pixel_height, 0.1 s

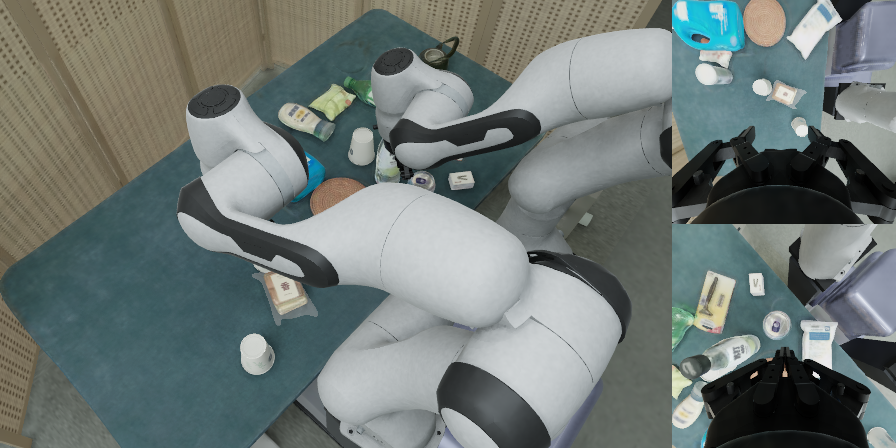R 163 940 702, 19 98 2, 7 1 -100, 1. L -147 818 473, 1 100 -2, 72 -2 -70, 85. Camera 1121, 1 86 52, 100 -1 0

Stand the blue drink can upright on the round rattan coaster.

R409172176500514499540
